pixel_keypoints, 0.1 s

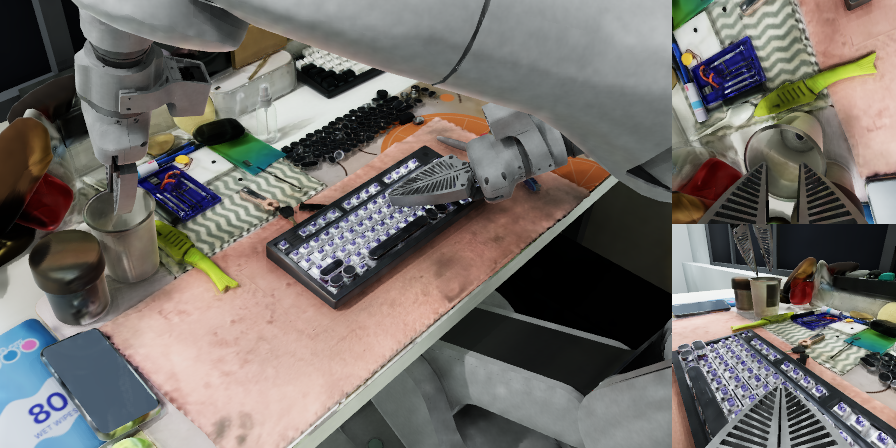R 90 -39 1073, -94 33 12, -14 -67 73, 0. L -272 -37 933, -24 58 78, 38 79 -48, 29. Camera 723, 0 -75 -67

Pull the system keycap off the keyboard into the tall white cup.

R642420502564469503562456503 L295360499299482498289433501
